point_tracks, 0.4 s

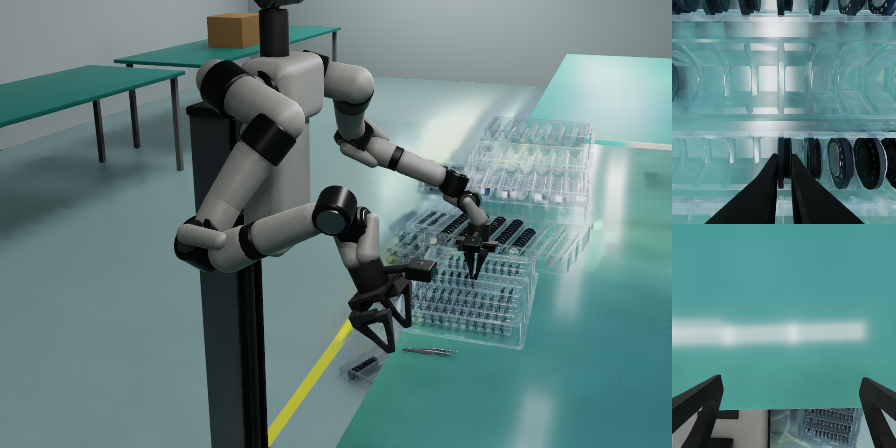R 101 181 1255, 43 89 15, -37 32 -87, 89. L 353 131 1942, -8 99 11, -95 -11 30, 9. Base. Camera 830, 0 -94 -34
0: (366.7, 269.3, 1.238)
1: (406.8, 319.3, 1.303)
2: (386.9, 348.8, 1.208)
10: (478.6, 228.8, 1.928)
11: (468.4, 274.6, 1.946)
12: (479.7, 276.0, 1.938)
base: (0.000, 0.000, 0.000)

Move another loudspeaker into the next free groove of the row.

0: (366.6, 269.3, 1.238)
1: (406.9, 319.2, 1.303)
2: (386.8, 348.8, 1.208)
10: (478.4, 228.6, 1.932)
11: (465.5, 274.0, 1.952)
12: (482.7, 276.1, 1.939)
